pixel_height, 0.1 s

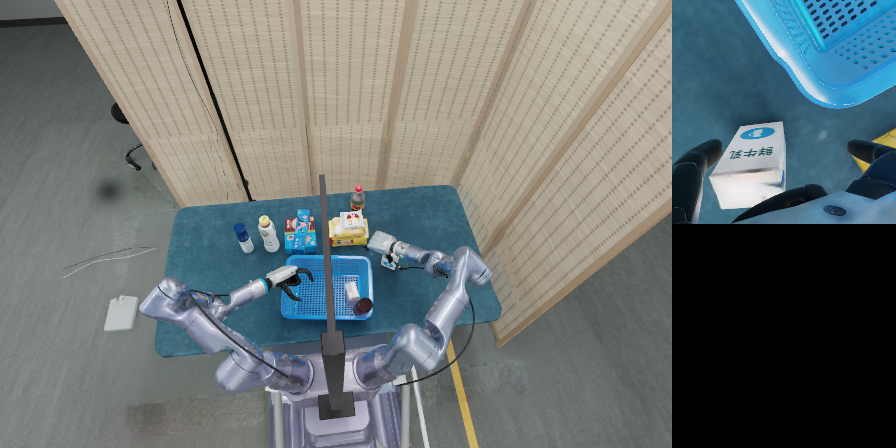R 167 1209 669, 5 100 3, -82 3 57, 93, tips 6 73 138, 1 152 142, -14 79 95, -27 82 77, -43 81 68. L -120 1129 484, 80 43 -41, 48 -5 88, 74, tips 8 80 132, 23 142 144, 25 77 89, 38 78 75, 54 78 64. Camera 1331, -1 83 56, 100 1 0

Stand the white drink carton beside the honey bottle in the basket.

R380254123500500500507t500501500 L305290202500500500506t500500500i500499500
